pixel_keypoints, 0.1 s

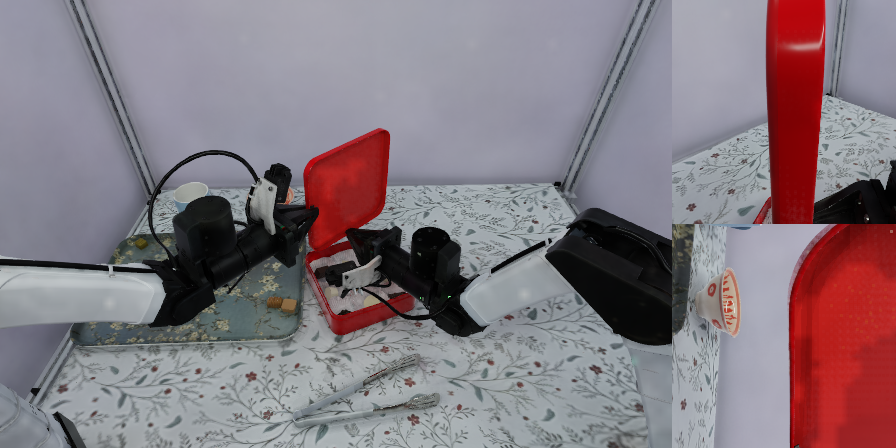R 31 20 749, -67 -46 58, -2 -77 -63, 2. L -42 -18 654, 71 -44 55, 71 44 -55, 11. Camera 667, -3 -75 -66

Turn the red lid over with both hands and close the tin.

R563561501513518502514494481 L412532485477482487469473477
